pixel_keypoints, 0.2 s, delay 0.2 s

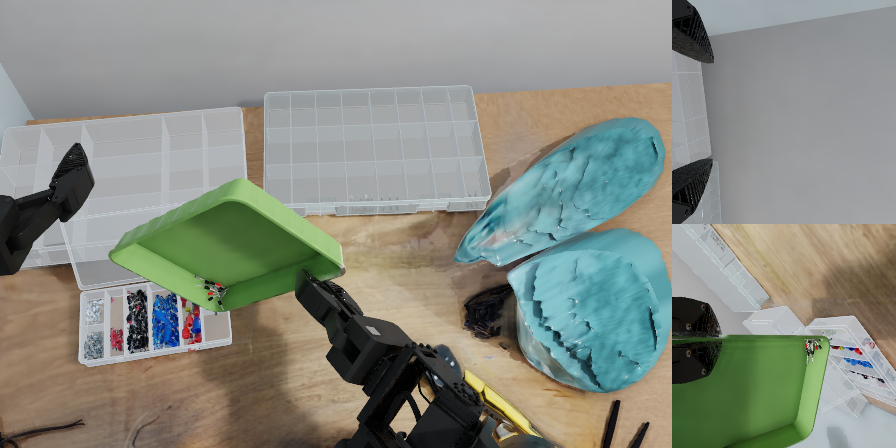R -36 64 806, -53 -51 67, -67 -23 -71, 2. L -307 -86 688, 7 -69 72, 100 5 -5, 92. Camera 874, 0 -51 -86

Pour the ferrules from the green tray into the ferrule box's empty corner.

R523706502475600492464598496 L151494500255378500150371500
